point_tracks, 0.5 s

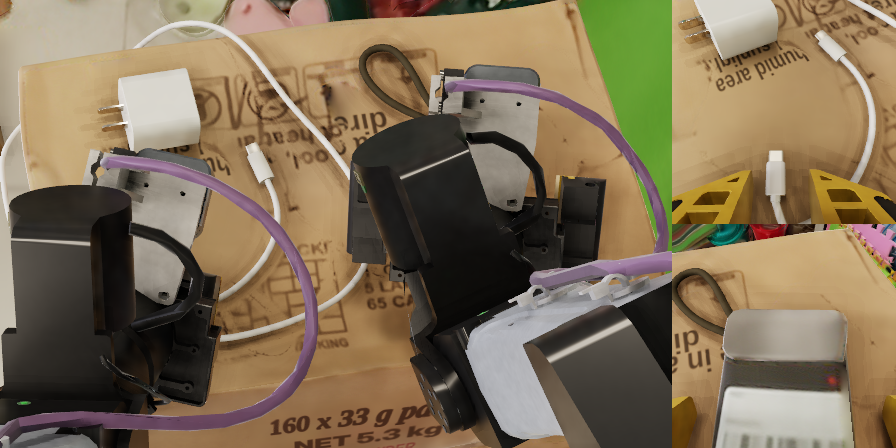R 86 -24 918, 11 -42 90, 99 8 -9, 93. L -106 33 883, 11 -31 94, 98 22 -5, 25. Camera 851, -4 -39 -92
0: (470.3, 271.1, 0.810)
1: (384.9, 177.3, 0.923)
2: (568.5, 191.7, 0.913)
10: (105.0, 358.9, 0.769)
11: (194.7, 287.6, 0.882)
12: (120.6, 270.9, 0.884)

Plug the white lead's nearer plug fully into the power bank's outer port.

0: (469.1, 273.2, 0.812)
1: (383.9, 177.7, 0.925)
2: (567.0, 192.7, 0.916)
10: (106.6, 361.3, 0.772)
11: (191.0, 289.7, 0.885)
12: (118.6, 273.0, 0.886)
